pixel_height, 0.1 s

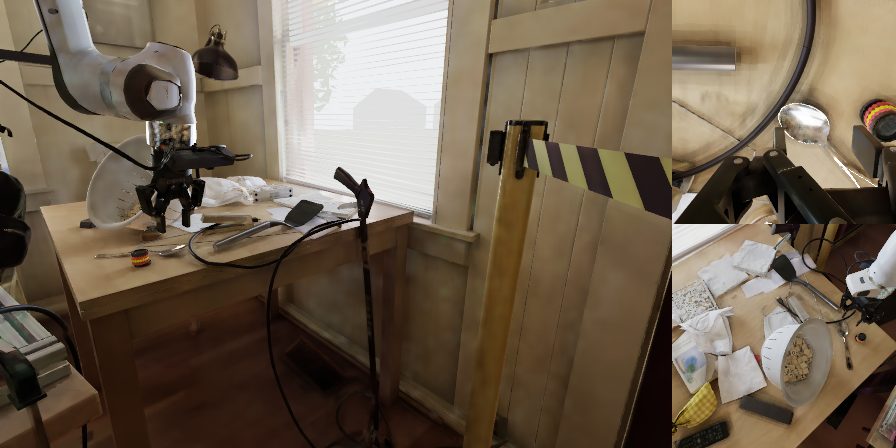R -345 214 727, -13 99 7, -56 -1 -83, 55. Camera 283, 0 28 96, 100 0 0

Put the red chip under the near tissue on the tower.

R213215075488519494499
